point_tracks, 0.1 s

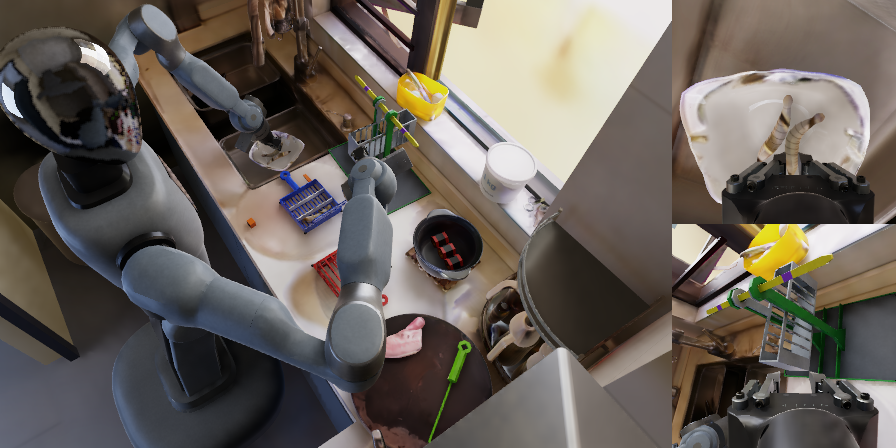R 71 -169 1247, -1 -31 95, 47 84 28, 34. L -206 -269 1732, 21 17 96, -86 -43 27, 14. Camera 1413, 0 -54 -84
0: (366.9, 167.1, 1.132)
1: (358.7, 148.6, 1.239)
2: (368.4, 167.1, 1.254)
10: (266.3, 136.9, 1.617)
11: (274.1, 146.7, 1.737)
12: (282.1, 150.4, 1.727)

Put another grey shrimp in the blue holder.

0: (366.8, 167.1, 1.132)
1: (358.7, 148.7, 1.239)
2: (368.3, 167.0, 1.254)
10: (266.0, 133.8, 1.603)
11: (274.2, 144.0, 1.722)
12: (281.6, 147.4, 1.714)
